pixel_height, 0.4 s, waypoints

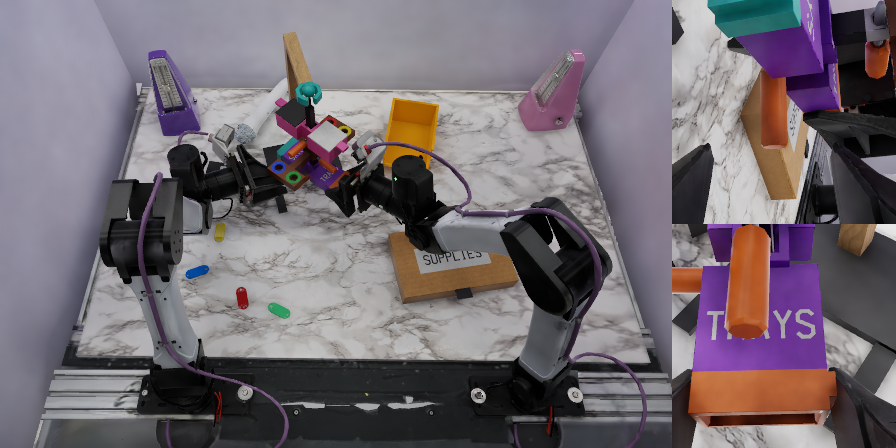R 18 814 568, -76 21 62, 63 0 78, 55. L -101 825 572, 89 10 44, 20 -96 -19, 52. Camera 936, 1 87 50, 100 -1 0

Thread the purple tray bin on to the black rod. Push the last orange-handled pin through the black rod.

R339182122500500500488 L279187110496502499501
